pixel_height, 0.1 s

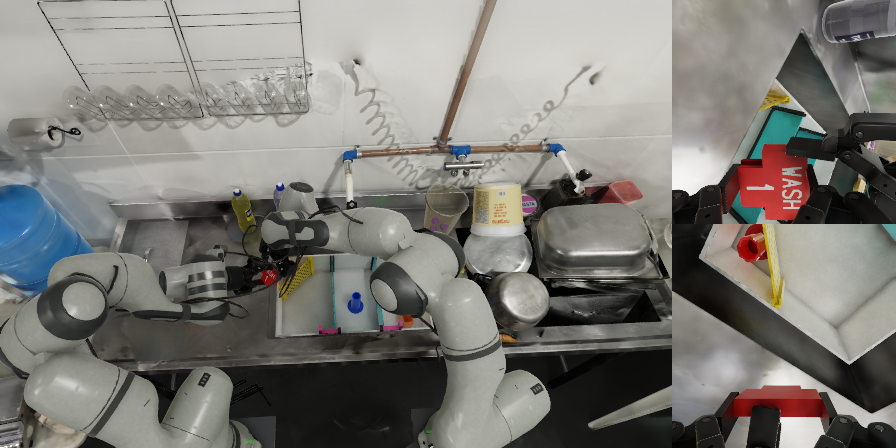R -212 1173 612, -32 90 -29, 68 0 -73, 73. L -231 1184 607, 65 64 42, 47 -77 44, 60. Camera 1250, 0 83 56, 100 0 0

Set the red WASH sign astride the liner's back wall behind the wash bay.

R271272077500500500460 L266275065500500500466
